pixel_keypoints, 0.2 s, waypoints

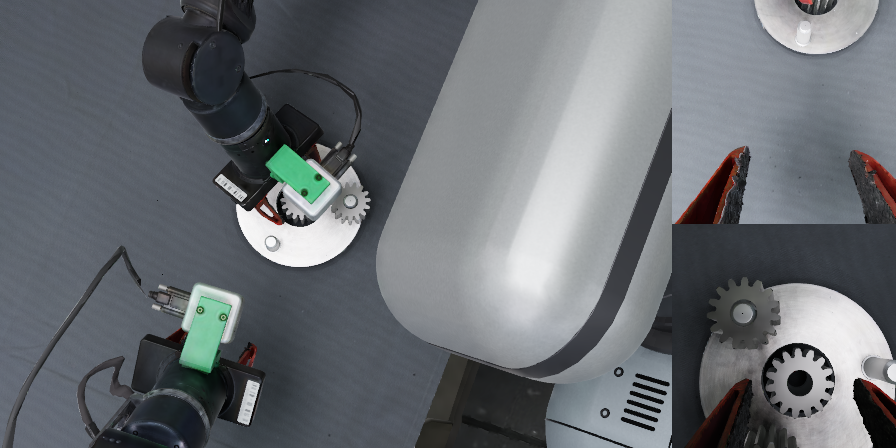R -40 -29 936, 34 46 82, -68 73 -12, 51. L -110 114 843, 14 -29 95, 96 29 -5, 51. Camera 960, 0 -17 -99

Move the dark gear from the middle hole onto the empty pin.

R416372517484429514441498515 L345774500421699500345663500
